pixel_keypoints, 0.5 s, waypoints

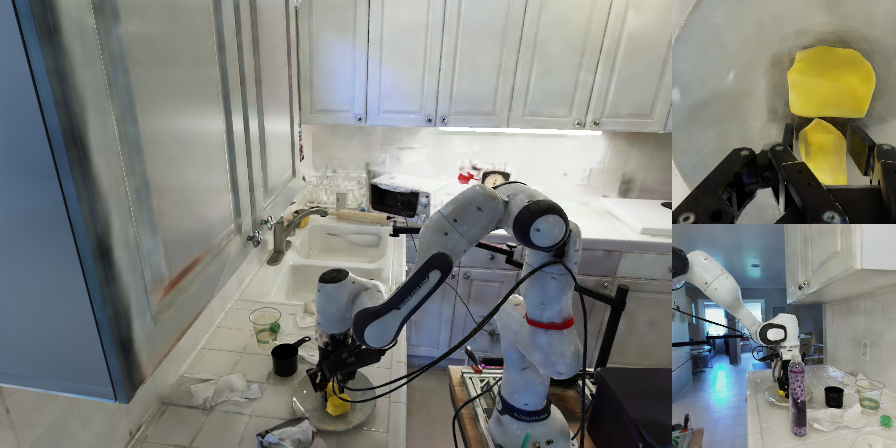R -9 436 1067, 0 93 37, -90 16 -40, 39. Camera 820, 0 -93 -37

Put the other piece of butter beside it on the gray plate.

R496689496504740495486751498
